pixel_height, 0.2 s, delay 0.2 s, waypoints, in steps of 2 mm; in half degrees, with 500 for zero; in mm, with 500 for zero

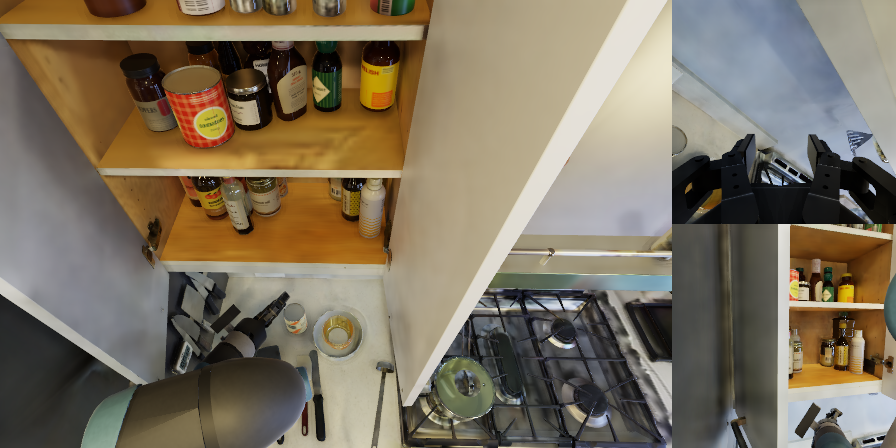R -157 866 437, 40 37 84, 61 -79 5, 47. Camera 1305, -1 78 63, 100 1 0

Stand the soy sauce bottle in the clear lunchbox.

R280281282489485453499
